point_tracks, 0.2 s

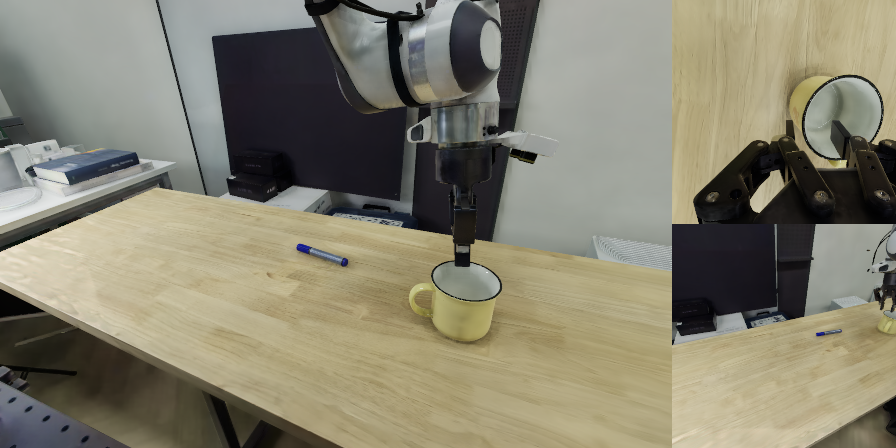R 194 47 504, 9 96 26, -29 28 -92, 42. Camera 392, -6 -88 -47
0: (462.5, 176.6, 0.473)
1: (460.3, 247.4, 0.532)
2: (462.9, 261.9, 0.476)

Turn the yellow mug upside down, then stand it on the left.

0: (463.6, 196.1, 0.483)
1: (462.5, 262.7, 0.544)
2: (465.3, 279.2, 0.488)
